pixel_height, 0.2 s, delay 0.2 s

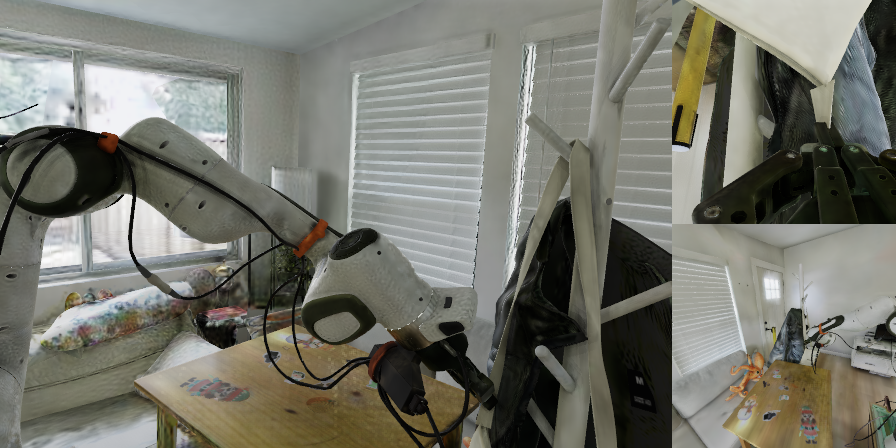R 252 361 673, 65 73 19, -28 0 96, 3. Camera 506, 1 14 99, 100 -4 0

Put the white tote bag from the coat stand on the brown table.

R483366224483493487497
